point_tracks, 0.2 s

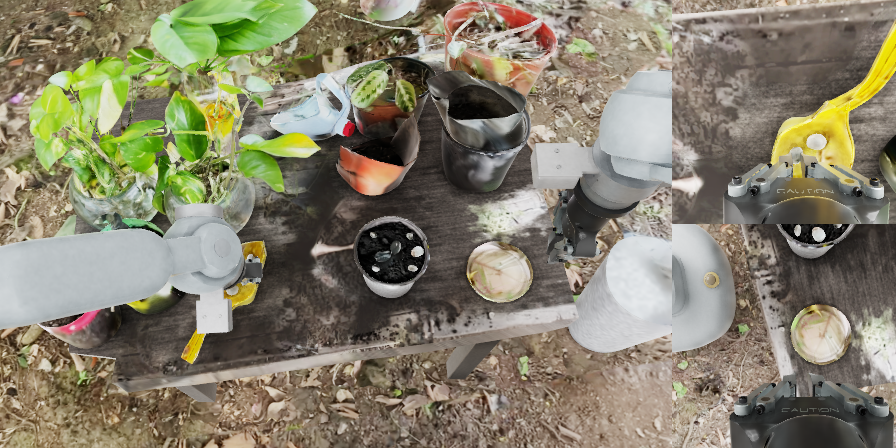R 303 45 750, 3 46 89, 11 -89 45, 14. L -159 95 927, 1 20 98, -100 7 0, 11. Camera 882, -3 -46 -89
0: (584.4, 216.0, 0.643)
1: (552.4, 267.3, 0.742)
2: (550.6, 245.1, 0.757)
10: (230.1, 270.9, 0.810)
11: (235.6, 279.1, 0.927)
12: (253.3, 277.8, 0.927)

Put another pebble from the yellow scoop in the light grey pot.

0: (584.4, 216.0, 0.643)
1: (552.5, 267.2, 0.742)
2: (550.6, 245.2, 0.757)
10: (227.1, 268.2, 0.787)
11: (236.3, 276.7, 0.905)
12: (248.1, 275.8, 0.905)
